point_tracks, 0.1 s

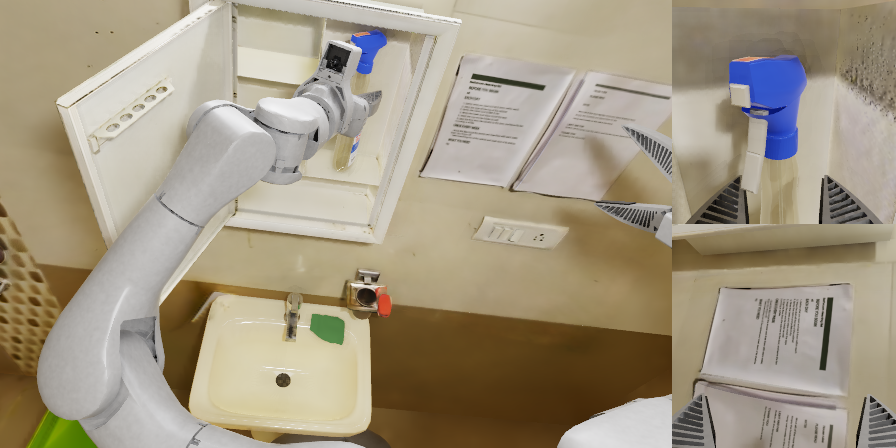R 434 -87 732, -35 -50 79, 2 -85 -53, 119. L 40 -233 825, 31 -41 86, 91 39 -14, 58. Camera 1257, 16 -64 -75
0: (689.9, 204.0, 0.637)
1: (602.6, 206.7, 0.769)
2: (632.2, 124.9, 0.695)
10: (338.1, 103.1, 0.722)
11: (379.6, 98.1, 0.820)
12: (338.6, 82.6, 0.831)

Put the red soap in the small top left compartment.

0: (689.9, 204.0, 0.637)
1: (602.6, 206.6, 0.769)
2: (632.2, 124.9, 0.695)
10: (329.6, 106.2, 0.690)
11: (373.9, 100.9, 0.788)
12: (330.3, 84.4, 0.799)
